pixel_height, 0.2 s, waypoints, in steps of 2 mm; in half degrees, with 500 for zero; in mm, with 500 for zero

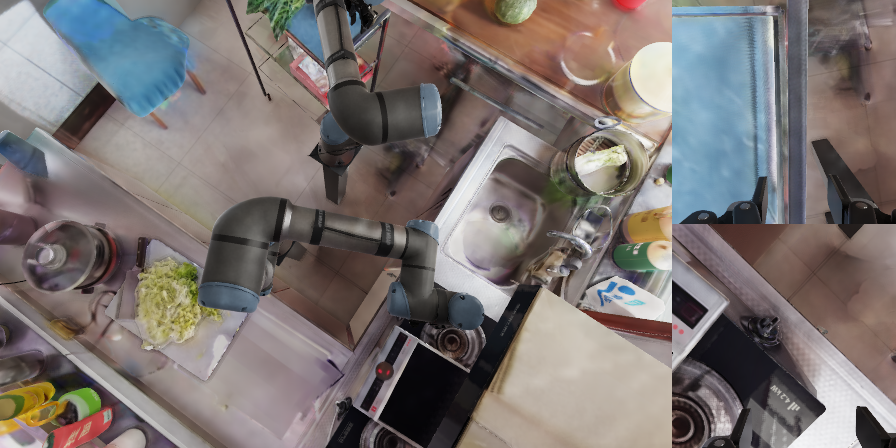R 272 976 -80, 0 100 0, -18 0 98, 72. L 77 948 846, 0 100 0, 71 0 -71, 44. Camera 1888, 0 99 16, 100 0 0

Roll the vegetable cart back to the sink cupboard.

R425300456500500500499 L359027465500501500491
